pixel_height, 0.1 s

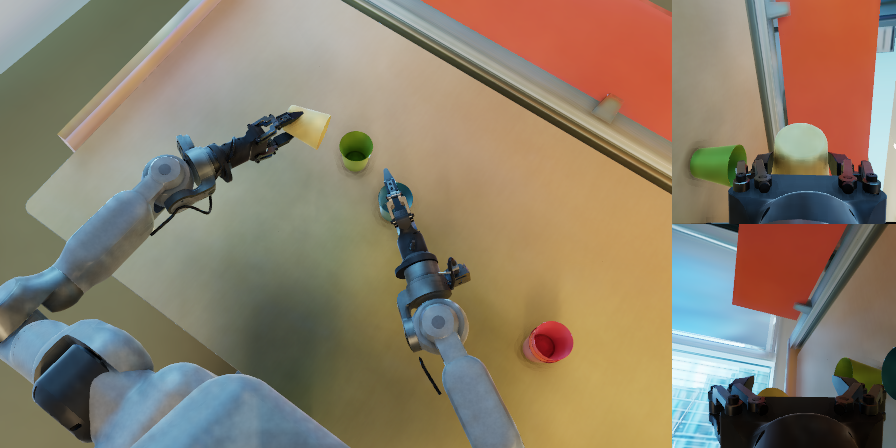R 105 1094 466, -24 17 96, 26 96 -11, 89. L -78 1108 602, 81 19 55, 16 -98 11, 62. Camera 1322, 0 94 33, 100 0 0

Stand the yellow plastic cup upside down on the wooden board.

R404196225495501489501 L284116209503497513484
